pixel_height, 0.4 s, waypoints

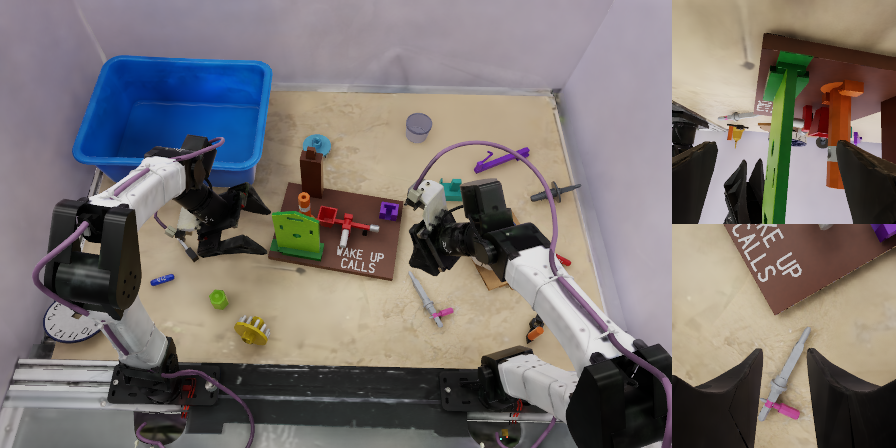R 169 838 385, -59 73 36, 64 14 76, 32. L -139 866 446, 49 87 -9, 1 10 100, 88. Camera 963, 1 88 47, 100 -2 0

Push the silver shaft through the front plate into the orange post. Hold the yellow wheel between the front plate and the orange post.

R448304084473546482501 L225259124509536542501
